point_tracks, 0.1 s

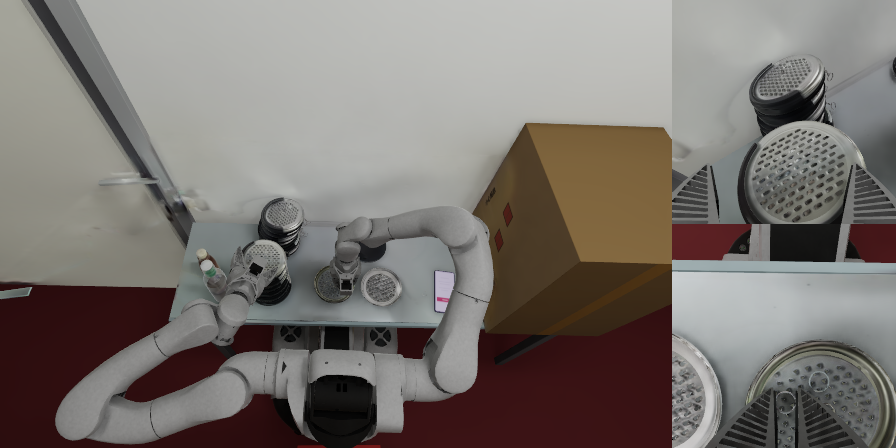R 28 223 1353, -2 53 85, -100 -1 -1, 17. L -246 112 1187, 1 -34 94, 85 50 17, 119. Camera 1295, 3 -53 -85
0: (345.2, 272.5, 1.251)
1: (349.2, 286.6, 1.353)
2: (338.8, 286.5, 1.353)
10: (248.5, 278.0, 1.074)
11: (276.7, 270.5, 1.199)
12: (237.3, 249.1, 1.175)

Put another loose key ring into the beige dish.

0: (344.4, 272.3, 1.251)
1: (347.8, 286.4, 1.354)
2: (338.1, 286.3, 1.353)
